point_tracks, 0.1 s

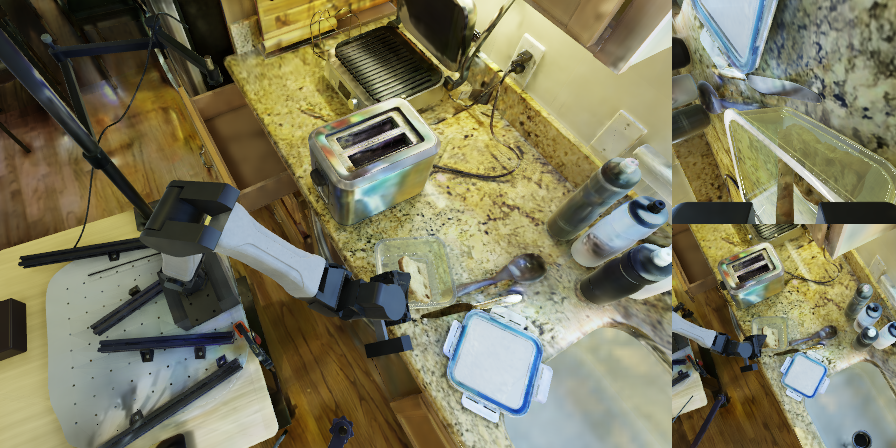R 147 111 786, 73 7 68, -65 37 66, 7. Camera 826, 0 -46 -89
0: (366.9, 278.1, 0.705)
1: (410.0, 274.6, 0.777)
2: (400.1, 278.1, 0.795)

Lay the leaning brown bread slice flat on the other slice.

0: (367.2, 277.7, 0.703)
1: (410.5, 274.2, 0.775)
2: (400.9, 277.7, 0.793)
